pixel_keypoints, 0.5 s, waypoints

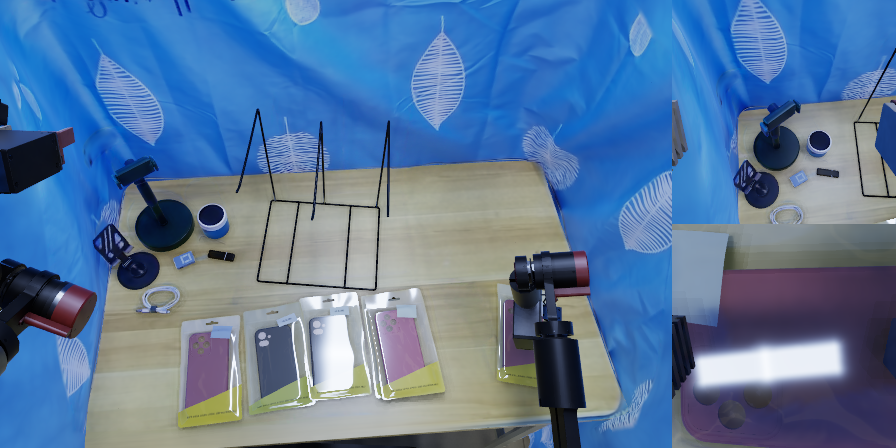R 387 195 1013, 36 42 83, -16 91 -38, 70. L -373 -109 634, 3 -37 93, 100 4 -2, 70. Camera 1005, 0 -51 -86

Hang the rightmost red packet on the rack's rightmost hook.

R709547516708562512710619505
